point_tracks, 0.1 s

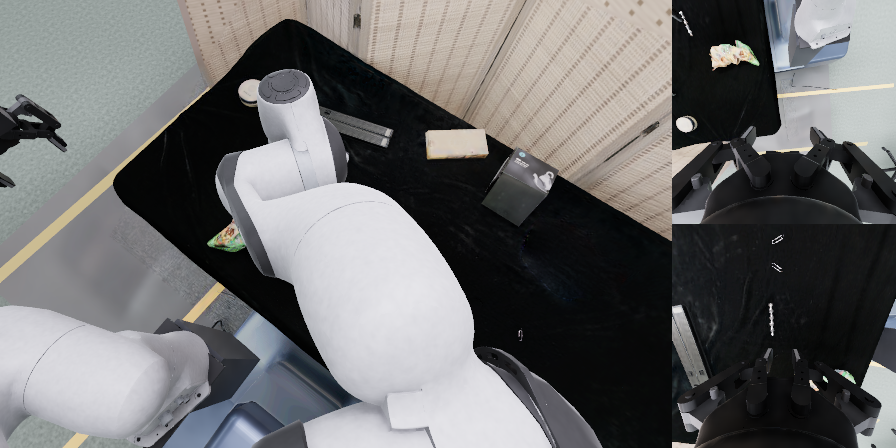R -64 -72 781, 1 34 94, -50 82 -28, 32. L -485 -97 580, 0 36 93, -70 66 -26, 85. Camera 821, 0 -36 -93
0: (300.5, 163.4, 0.668)
1: (312.6, 181.4, 0.789)
2: (300.0, 200.2, 0.774)
10: (-36.8, 115.8, 0.468)
11: (4.5, 184.2, 0.567)
12: (64.3, 143.9, 0.594)

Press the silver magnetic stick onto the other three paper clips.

0: (318.9, 161.9, 0.689)
1: (326.6, 180.6, 0.809)
2: (315.6, 199.3, 0.793)
10: (-36.8, 115.7, 0.468)
11: (4.5, 184.2, 0.567)
12: (64.3, 143.8, 0.594)
